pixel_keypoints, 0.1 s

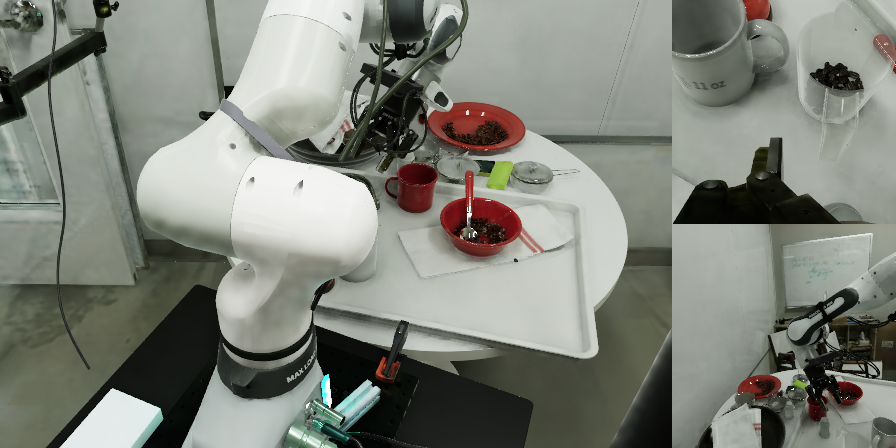R 64 -127 1235, -50 86 11, -67 -47 57, 67. Camera 812, 0 -79 -62

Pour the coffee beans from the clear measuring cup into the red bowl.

R562329507546417504517390508
